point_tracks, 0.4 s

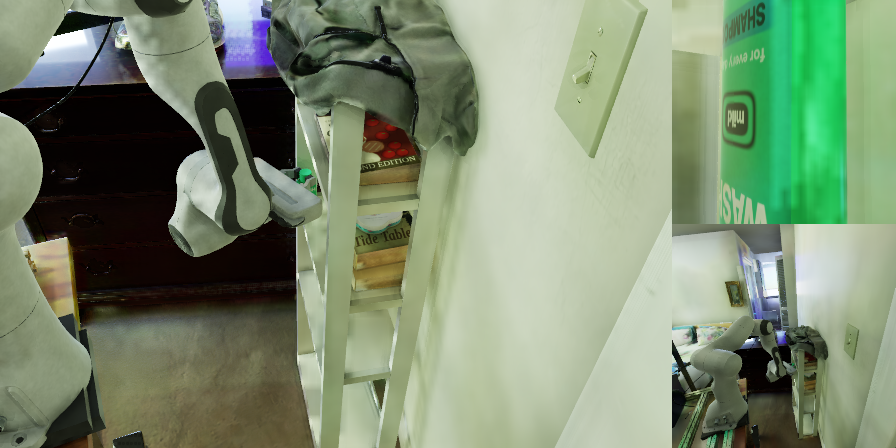R -65 -93 1168, 72 -43 55, -70 -48 54, 23. Camera 622, 0 -75 -66
0: (255.5, 202.1, 1.102)
1: (310.7, 181.8, 1.156)
2: (296.3, 172.4, 1.179)

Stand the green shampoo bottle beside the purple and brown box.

0: (257.0, 204.3, 1.107)
1: (311.1, 183.2, 1.162)
2: (298.1, 174.8, 1.183)
